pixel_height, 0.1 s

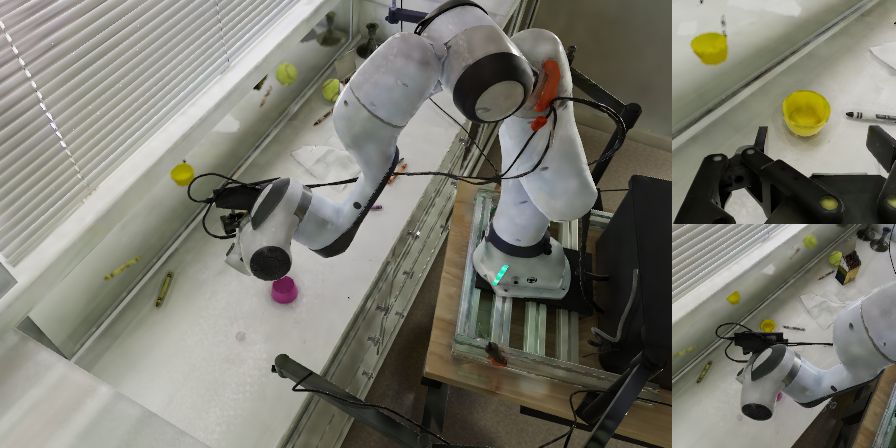R -183 932 780, -22 55 81, 96 0 27, 88. Camera 1004, 0 78 62, 100 -1 0

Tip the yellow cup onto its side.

R253209069500500500499
